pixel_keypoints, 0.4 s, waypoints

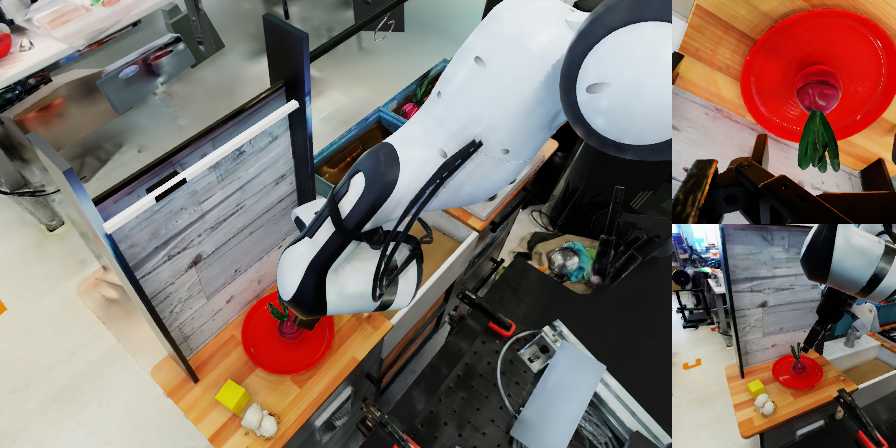R -60 135 887, -35 54 76, -12 78 -61, 87. Camera 916, 0 -62 -79

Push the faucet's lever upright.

R495561476477573480467651478
